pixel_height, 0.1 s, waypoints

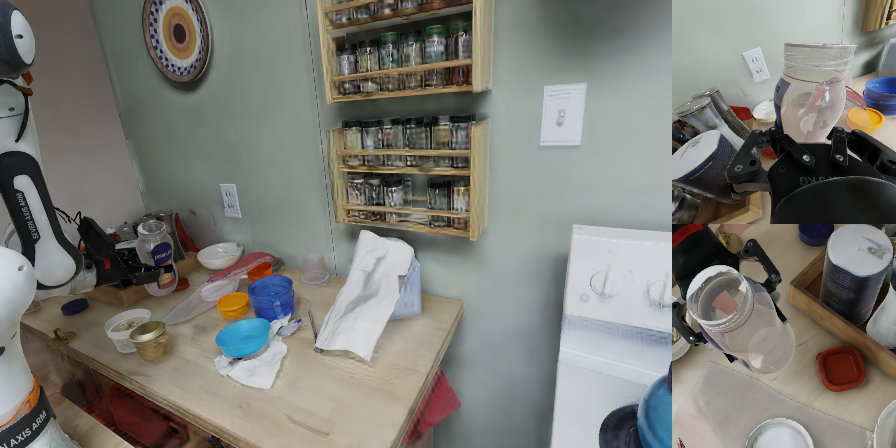R -487 383 909, 62 26 74, 69 27 -67, 72. Camera 516, -3 34 94, 100 10 0

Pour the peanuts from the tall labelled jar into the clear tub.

R173264110478492475478
